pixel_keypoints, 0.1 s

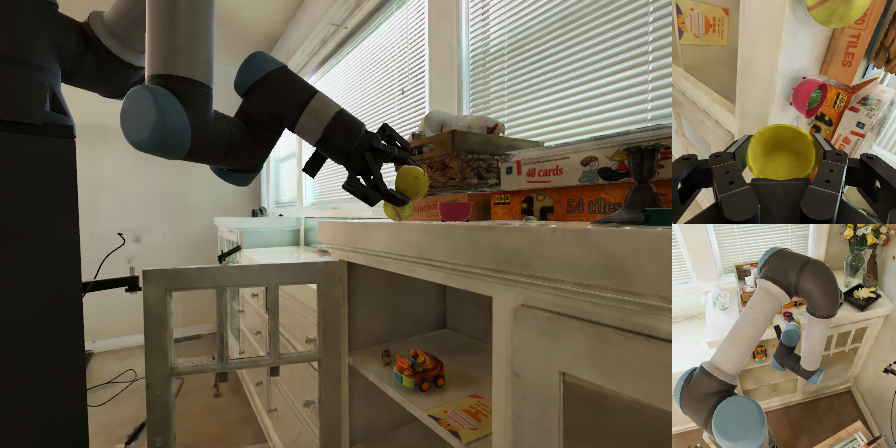R 115 -61 523, 82 56 11, 47 -77 43, 53. Camera 21, -2 -100 -3

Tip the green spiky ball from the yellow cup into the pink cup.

R489429483544508522556481466
